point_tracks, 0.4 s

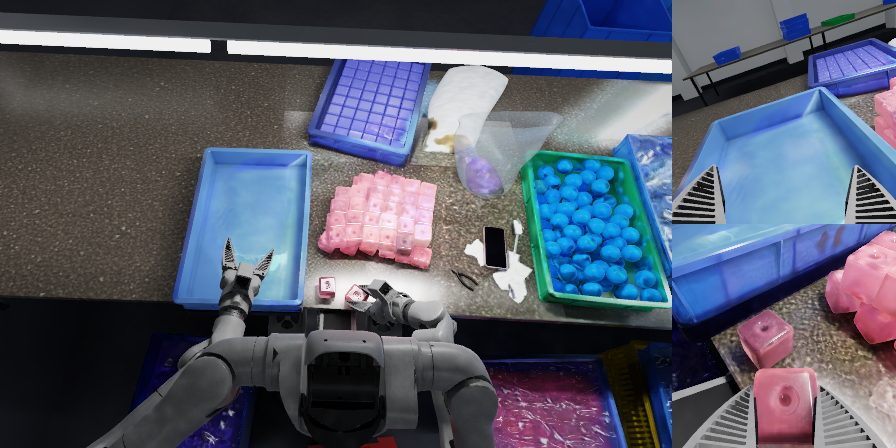R 64 226 1269, -55 -3 83, 63 -67 39, 53. L -249 66 1171, 2 -65 76, 94 27 21, 119. Camera 1289, 2 -47 -88
0: (380.9, 303.2, 1.169)
1: (349.1, 304.6, 1.255)
2: (363.3, 287.3, 1.284)
10: (242.3, 277.8, 1.080)
11: (273.5, 253.0, 1.186)
12: (226.5, 240.5, 1.157)

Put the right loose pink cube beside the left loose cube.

0: (382.0, 298.6, 1.172)
1: (351.5, 300.3, 1.258)
2: (360.5, 286.5, 1.280)
